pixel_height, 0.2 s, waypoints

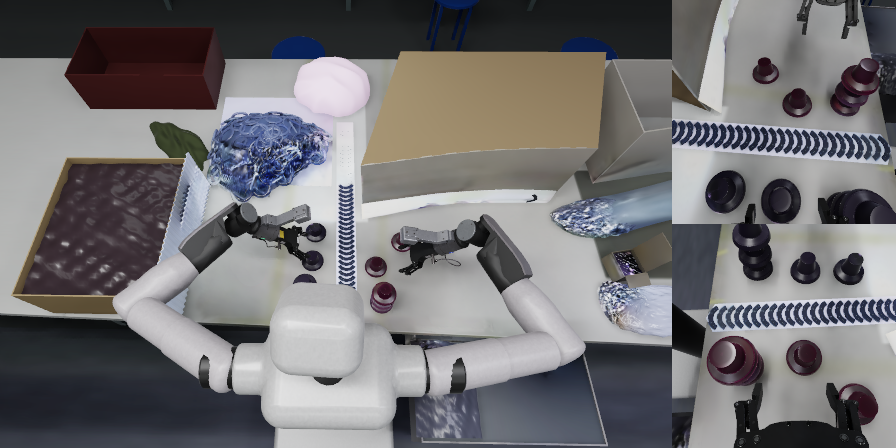R 198 1157 477, -60 80 4, 6 -1 100, 70. L -111 1167 530, 60 80 7, 12 0 -99, 70. Camera 1326, -1 89 46, 100 1 0

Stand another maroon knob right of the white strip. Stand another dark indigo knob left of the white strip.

R400266171499492499501 L302253171501508500501
